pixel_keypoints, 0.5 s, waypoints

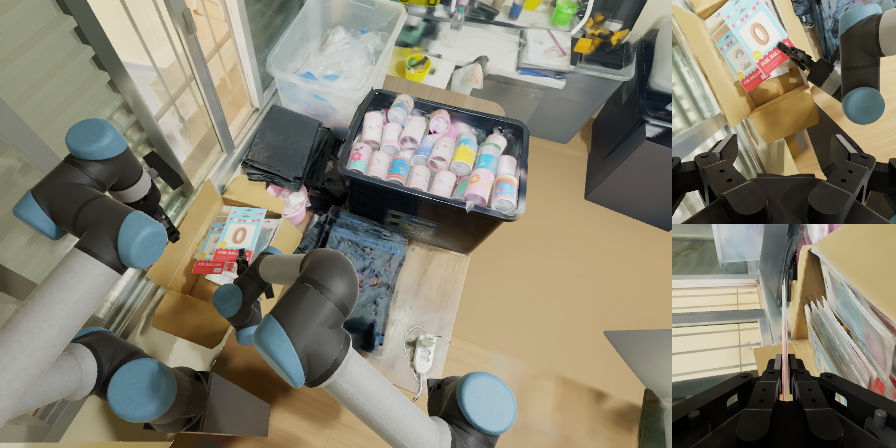R -301 99 1226, -23 -71 66, 2 68 73, 5. L -388 5 852, -2 49 87, 73 60 -32, 85. Camera 1362, 0 -50 -87

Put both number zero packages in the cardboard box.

R407598495405550499406554493 L305459500
